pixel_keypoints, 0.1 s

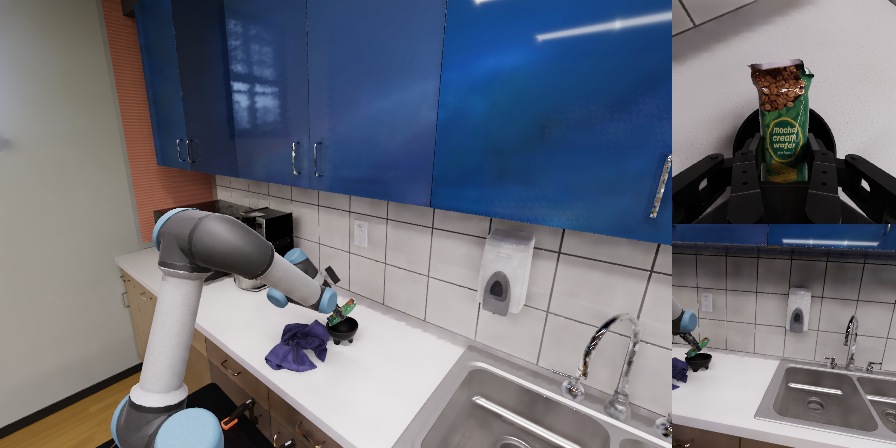R 13 327 1191, 54 75 38, 28 26 -92, 36. Camera 751, 0 -96 -27

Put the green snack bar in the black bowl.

R487606505504636491506640519
